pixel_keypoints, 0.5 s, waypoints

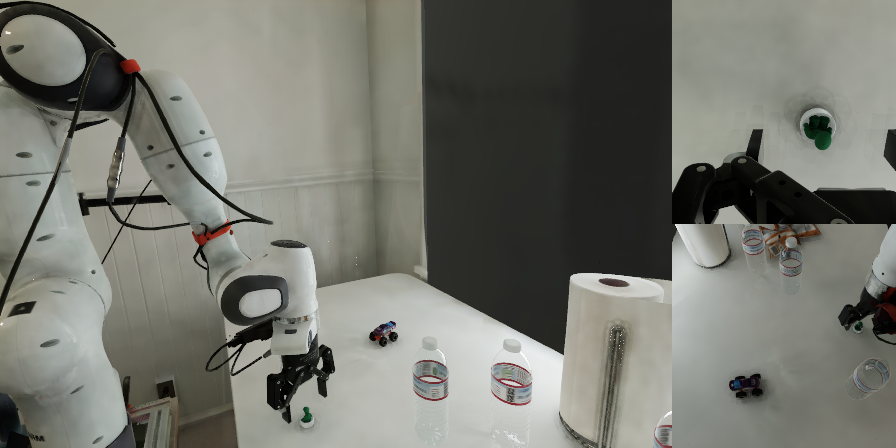R -62 371 662, 7 98 19, 73 -18 66, 88. Camera 521, -6 -98 -19

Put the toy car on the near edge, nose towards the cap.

R472653522457755516494713526
